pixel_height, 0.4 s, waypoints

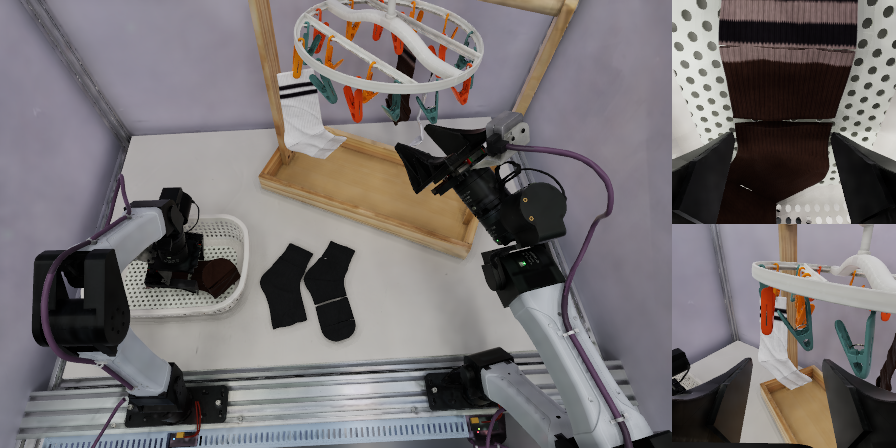R 118 454 430, -60 -34 73, 77 2 64, 59. L -352 860 396, -24 97 -1, -3 1 100, 81. Camera 888, -2 85 52, 100 2 0

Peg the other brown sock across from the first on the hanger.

R419139434500500500501 L194272031500500500505
